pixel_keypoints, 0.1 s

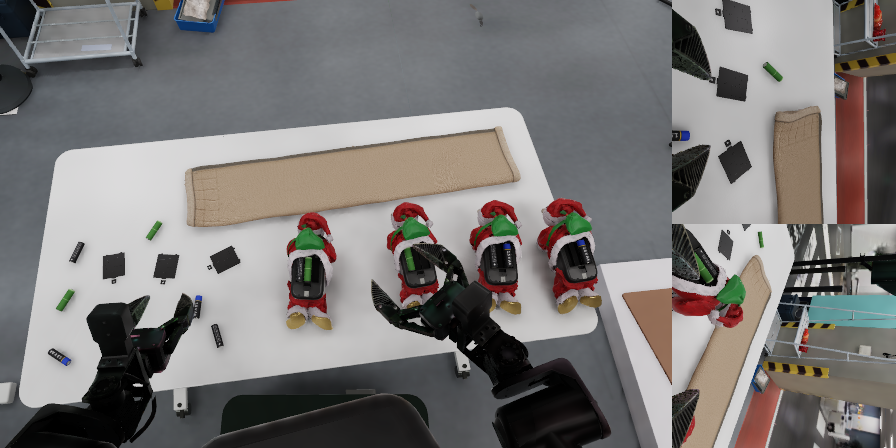R 90 60 768, -61 -56 56, 76 -61 22, 94. L -323 139 824, -6 -48 88, 100 -6 3, 62. Camera 922, 1 -41 -91

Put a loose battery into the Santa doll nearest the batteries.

R603594495527577497568508502 L312664493358609503312611503
